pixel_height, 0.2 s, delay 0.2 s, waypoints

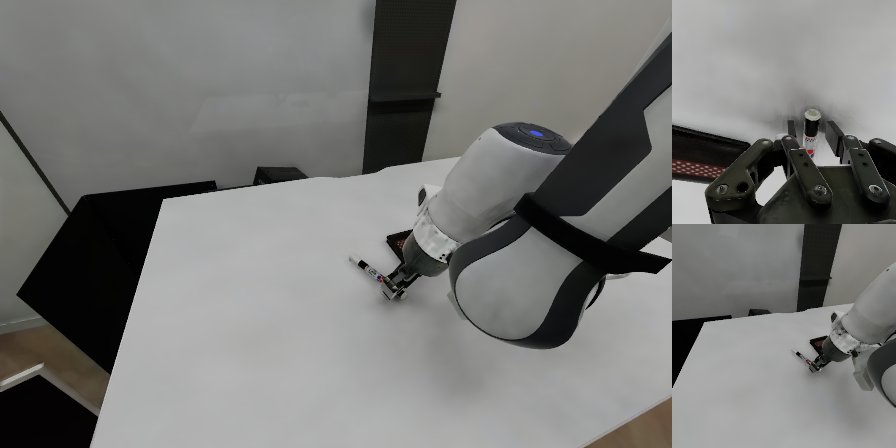R 123 412 340, -19 95 24, -76 1 -65, 39. Camera 427, 1 61 79, 100 -2 0

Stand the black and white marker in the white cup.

R398288017499500500461
